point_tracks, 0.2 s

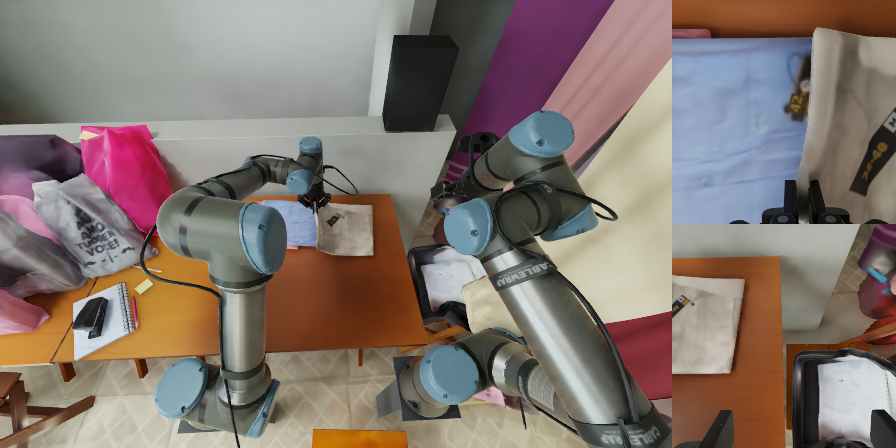R 307 -64 703, -2 22 97, 100 -1 3, 88. L -84 -56 1086, 0 62 78, 100 -4 3, 9. Camera 919, 0 -62 -78
0: (476.7, 182.9, 0.586)
1: (432.0, 200.1, 0.701)
2: (472.2, 199.6, 0.705)
10: (313.6, 189.1, 0.992)
11: (319.1, 210.2, 1.087)
12: (311.8, 210.5, 1.086)

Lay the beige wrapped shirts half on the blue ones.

0: (476.7, 182.9, 0.586)
1: (432.0, 200.1, 0.701)
2: (472.3, 199.6, 0.705)
10: (300.7, 188.4, 1.006)
11: (306.1, 209.4, 1.100)
12: (301.3, 209.6, 1.099)
